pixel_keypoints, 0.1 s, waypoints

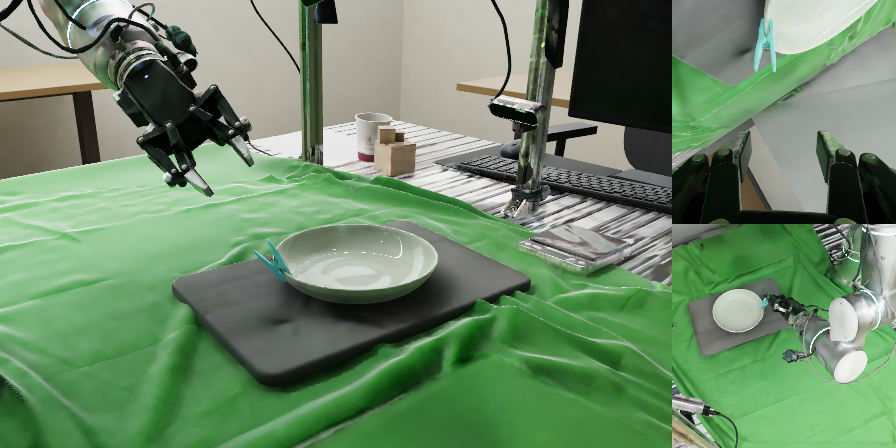R -121 -56 718, 60 64 -48, 78 -61 16, 46. Camera 362, 0 -93 -36

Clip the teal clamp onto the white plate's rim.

R338323500368437501412387500
